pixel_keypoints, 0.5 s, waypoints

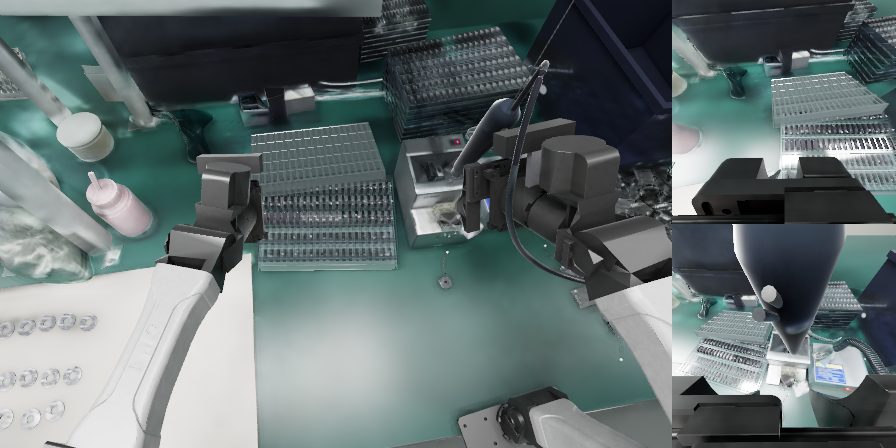R 233 -34 611, -22 -41 89, 96 -23 13, 74. L -155 -1 708, -1 -32 95, 100 -2 1, 9. Camera 788, 0 -41 -91

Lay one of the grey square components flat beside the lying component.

L414529535436500532418499532
